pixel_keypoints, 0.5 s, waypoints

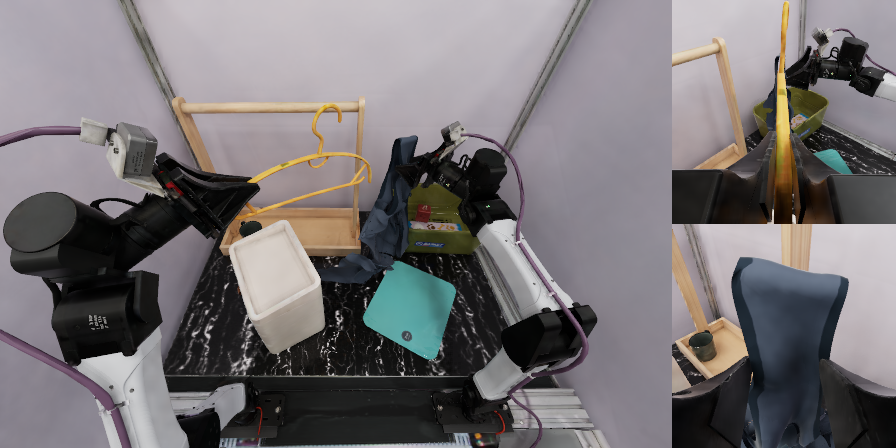R 191 -163 694, -66 -61 43, 75 -50 44, 56. L -134 -59 388, 72 -63 28, 67 54 -51, 11. Camera 869, -1 -69 -73

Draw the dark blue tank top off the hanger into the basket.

R608447500564416505577404494 L342515519415443531409435517
